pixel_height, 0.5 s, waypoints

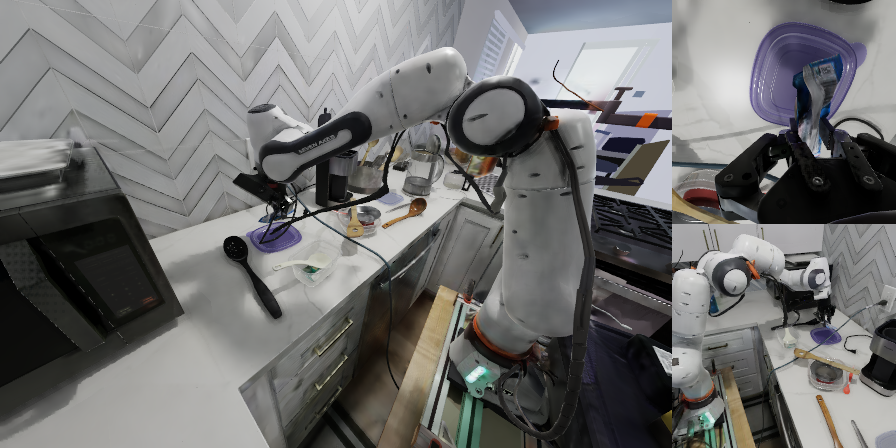R -175 378 657, -1 97 24, -83 -14 54, 31. Camera 480, 3 53 85, 100 -6 0

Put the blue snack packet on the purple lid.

R275225037504506502469
